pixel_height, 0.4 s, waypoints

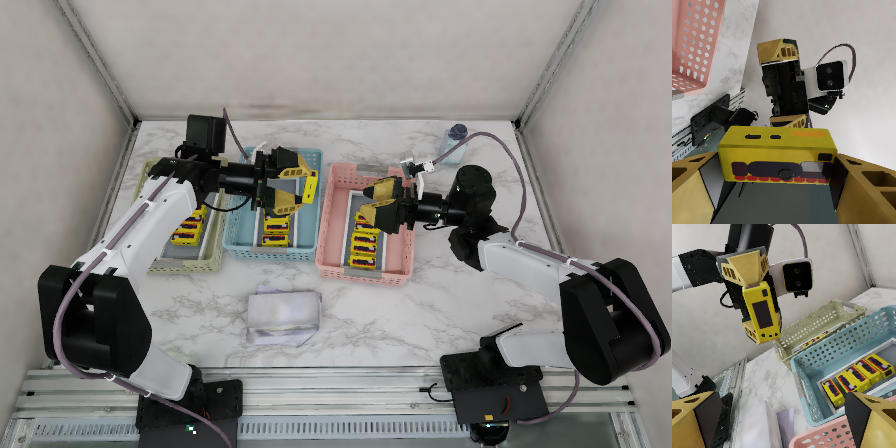R 65 611 413, -99 2 15, 14 49 86, 77. L -51 578 419, 97 23 3, 21 -93 31, 60. Camera 856, 1 86 51, 100 -1 0

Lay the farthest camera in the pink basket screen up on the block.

R368192192462551452499 L228211203524504580489
